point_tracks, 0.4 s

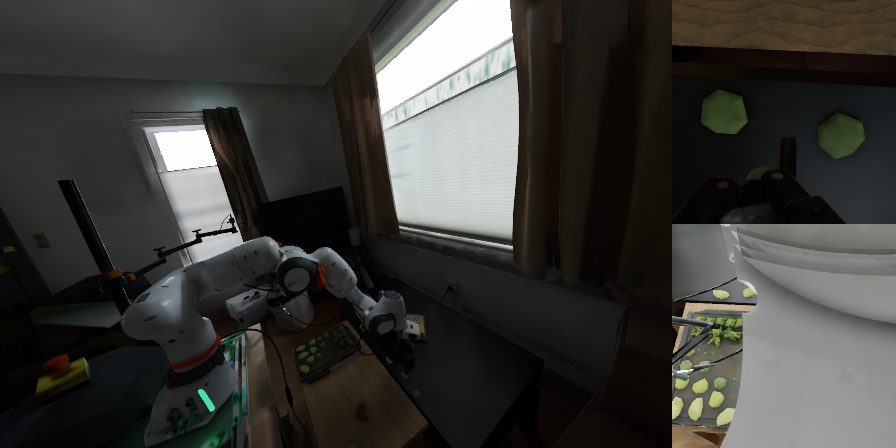R 281 610 808, 17 97 19, -44 -9 89, 54. Camera 885, -18 -96 -22
0: (398.4, 342.3, 0.785)
1: (408.2, 372.9, 0.775)
2: (395.3, 359.7, 0.840)

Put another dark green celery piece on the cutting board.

0: (401.4, 352.1, 0.801)
1: (410.9, 381.4, 0.795)
2: (397.9, 367.7, 0.859)
